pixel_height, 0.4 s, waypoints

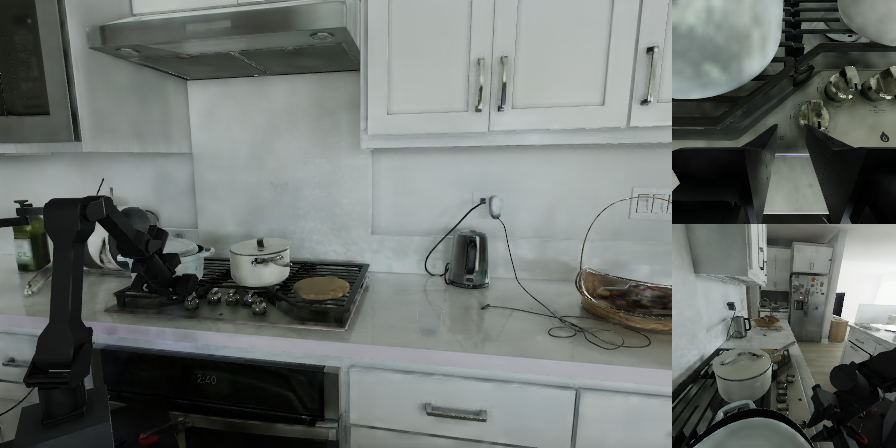R -485 405 1119, 13 77 63, 98 0 -20, 28. Camera 456, 0 17 99, 100 1 0

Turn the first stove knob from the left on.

R182298046500500500490
